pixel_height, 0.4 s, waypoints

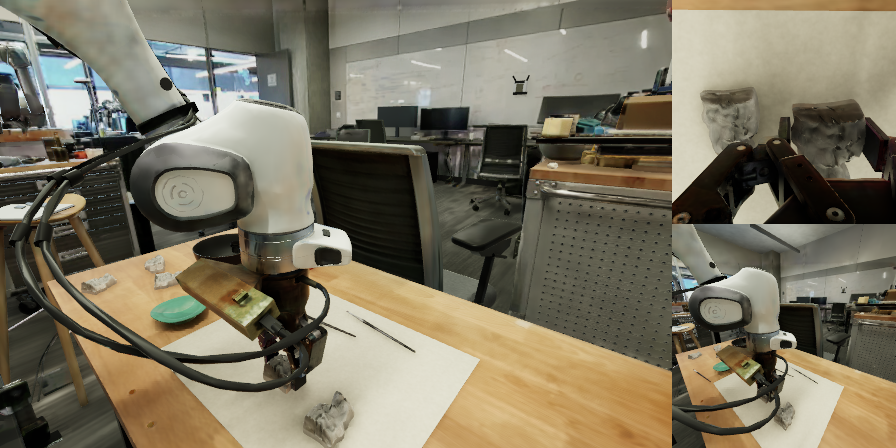R -78 334 374, -2 100 1, -75 -2 66, 49. Camera 387, -1 31 95, 100 2 0

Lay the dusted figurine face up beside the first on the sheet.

R290373049499500498460
